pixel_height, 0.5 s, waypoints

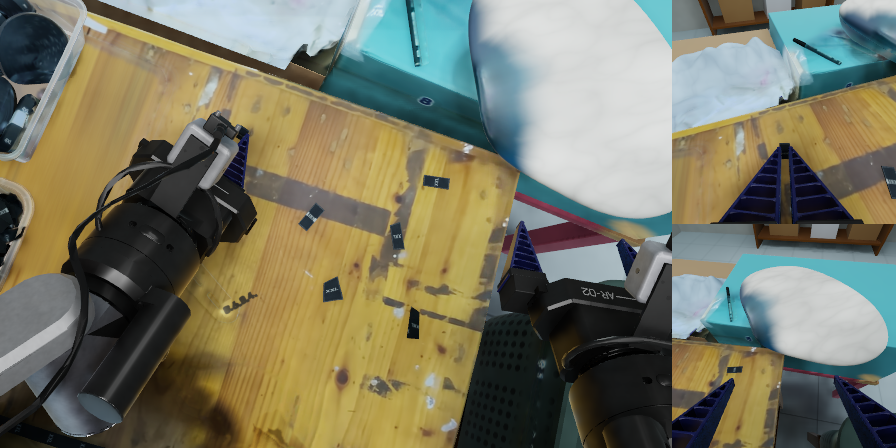R 340 577 59, 12 58 81, 99 0 -14, 102. L 33 676 165, 48 47 74, 84 0 -54, 10. Camera 704, 19 97 12, 98 -19 0

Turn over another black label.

R574239128500500500501 L232149023500500500499
